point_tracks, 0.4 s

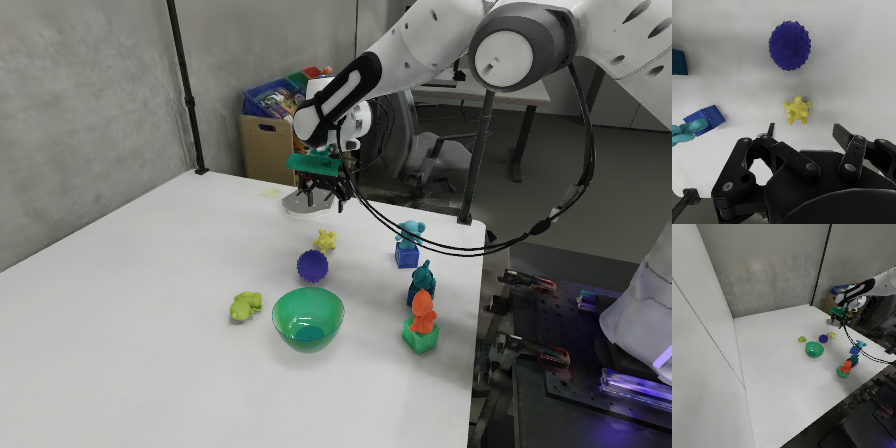R -29 -41 1003, 0 87 50, -92 -19 34, 88. Camera 641, 0 -85 -53
0: (324.8, 168.3, 0.943)
1: (343.5, 212.8, 0.985)
2: (308.1, 205.8, 1.021)

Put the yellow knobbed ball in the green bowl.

0: (326.5, 174.3, 0.953)
1: (345.1, 217.4, 0.999)
2: (309.5, 210.5, 1.032)
